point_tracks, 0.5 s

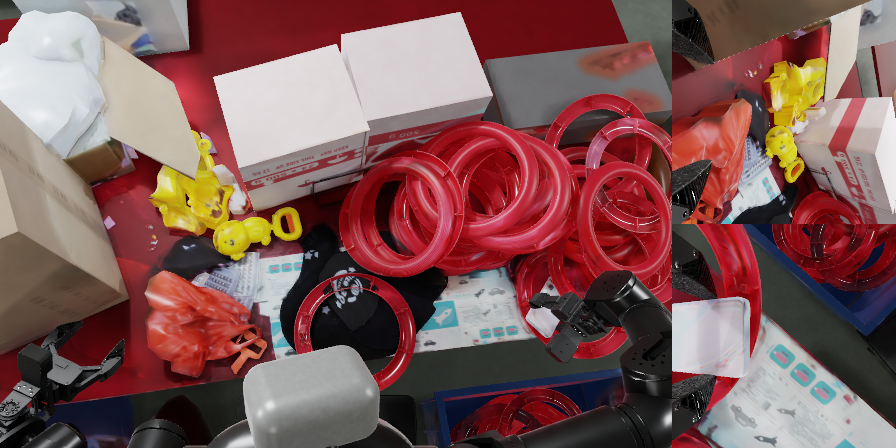R 521 231 1336, -11 23 97, -74 -67 7, 73. L -485 221 1126, 30 -51 81, 92 37 -10, 92. Camera 1384, 0 -35 -94
0: (569.9, 313.6, 1.219)
1: (558.7, 329.2, 1.332)
2: (530.1, 304.1, 1.339)
10: (65.8, 370.4, 1.029)
11: (129.5, 339.3, 1.120)
12: (82.6, 318.4, 1.131)

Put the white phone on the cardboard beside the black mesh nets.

0: (567.4, 315.0, 1.214)
1: (549.5, 324.9, 1.328)
2: (533.7, 310.6, 1.332)
